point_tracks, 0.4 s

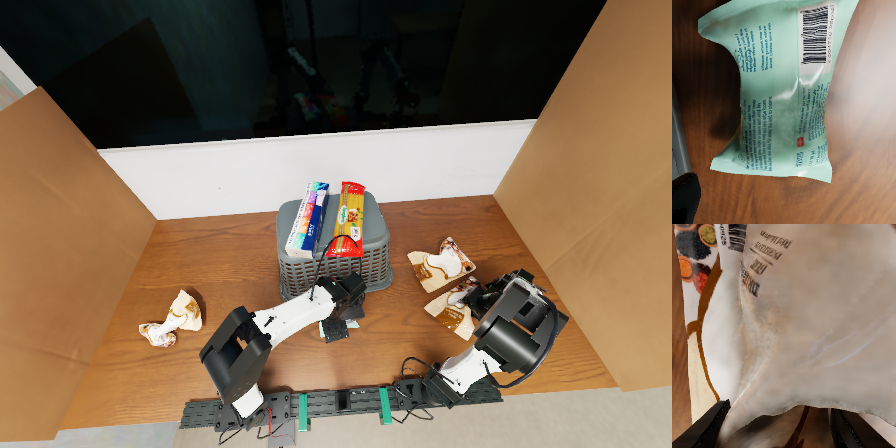R 438 279 853, -20 38 90, 60 78 -20, 47. L -12 307 801, -3 54 84, 26 82 -51, 88. Camera 894, -3 -63 -77
0: (493.1, 303.0, 0.745)
1: (459.1, 298.4, 0.860)
2: (472.9, 315.1, 0.847)
10: (333.3, 311.6, 0.700)
11: (336.8, 338.9, 0.773)
12: (328.2, 304.3, 0.829)

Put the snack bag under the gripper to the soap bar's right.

0: (491.9, 296.0, 0.702)
1: (458.6, 289.8, 0.820)
2: (472.4, 306.1, 0.809)
10: (312.5, 310.9, 0.645)
11: (321.4, 336.2, 0.728)
12: (311.1, 299.7, 0.776)
